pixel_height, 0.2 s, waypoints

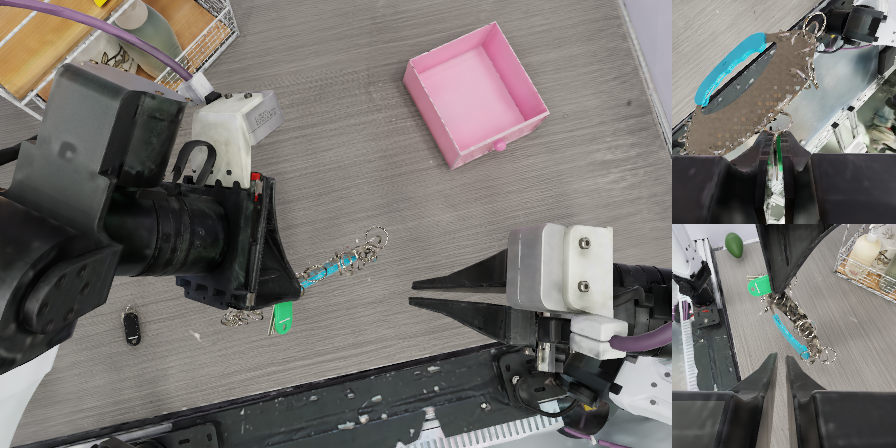R 70 395 17, -96 26 10, 10 -1 99, 10. L -47 436 31, 61 79 8, 78 -59 -21, 4. Camera 764, 0 98 18, 100 0 0

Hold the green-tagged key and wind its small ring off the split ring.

R420295366498501498501 L288288343489493490496
